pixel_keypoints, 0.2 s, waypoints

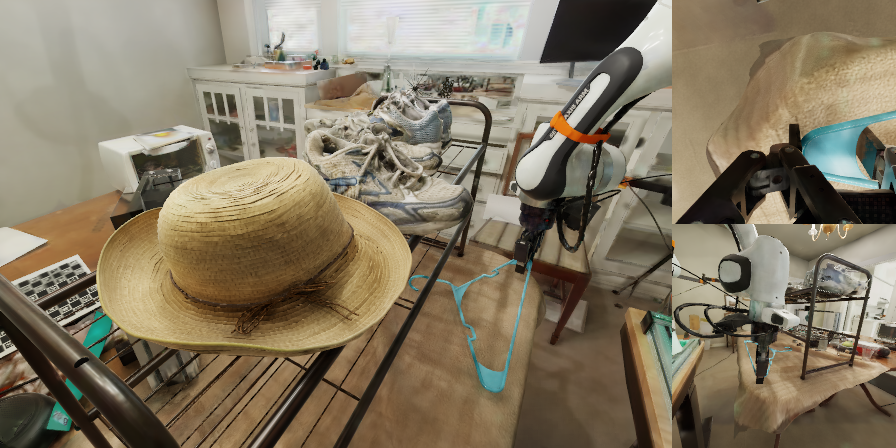R 465 102 805, 2 90 43, -72 31 -62, 42. Camera 550, -2 -86 -52

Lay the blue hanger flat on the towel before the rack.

R690499529681559514677564545
